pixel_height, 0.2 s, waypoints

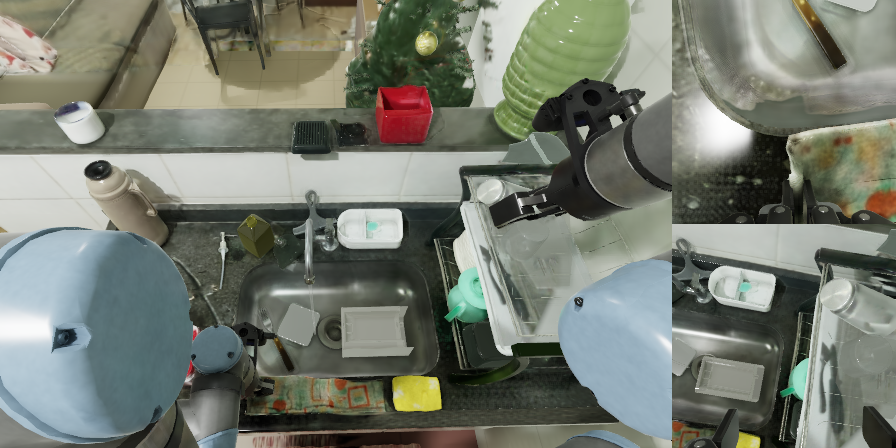R 274 400 284, 0 94 35, 98 -7 19, 84. L -184 873 120, -1 100 -7, 100 0 -6, 9. Camera 906, 1 83 56, 100 -1 0

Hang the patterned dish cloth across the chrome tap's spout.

R526215505499500500499 L248385110500500500491
